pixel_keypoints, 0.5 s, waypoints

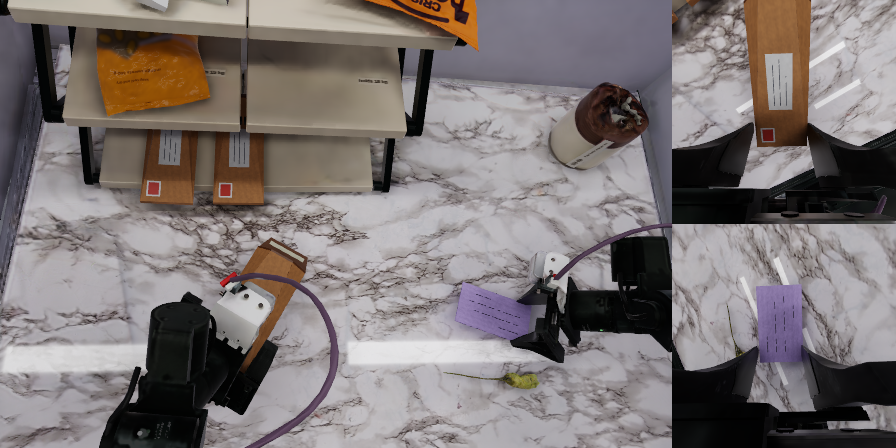R 290 148 862, -78 7 62, 30 -83 47, 67. L -150 174 741, 20 -23 95, 87 50 -6, 80. Camera 858, 15 -35 -92

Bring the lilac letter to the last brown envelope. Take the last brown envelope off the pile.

R758631498676676492673603479 L388645573453683537435595560
